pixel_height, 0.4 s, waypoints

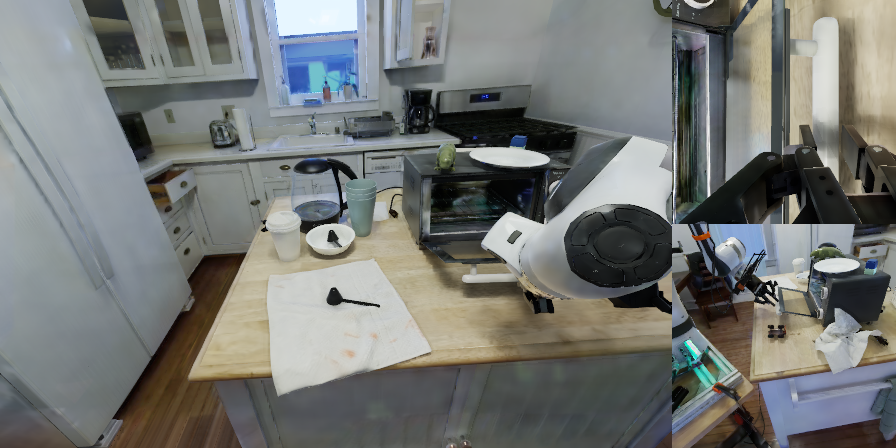R 344 357 419, 35 66 67, 1 71 -70, 26. Camera 417, -3 46 89, 100 7 0

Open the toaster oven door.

R516279046515503500501
